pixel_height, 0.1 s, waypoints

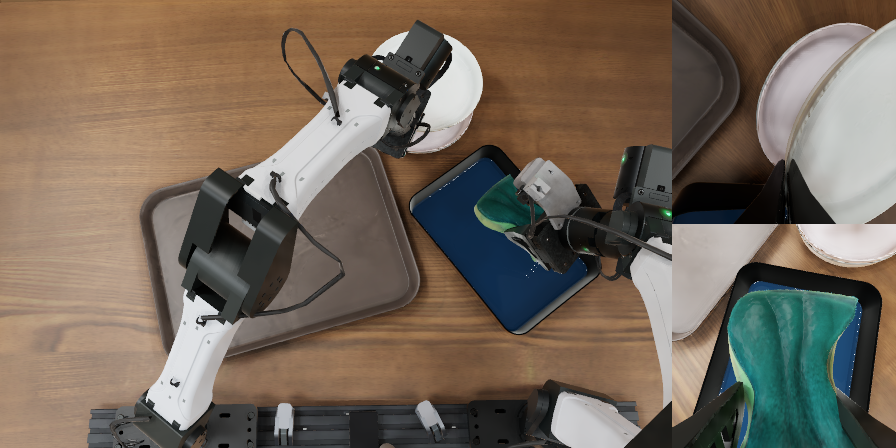R 252 763 243, -44 82 37, 66 2 75, 50. L 86 792 410, 17 93 32, 43 -36 83, 3. Camera 890, -1 95 30, 100 1 0

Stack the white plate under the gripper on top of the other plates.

R524223131501498500496 L399126096500500501497
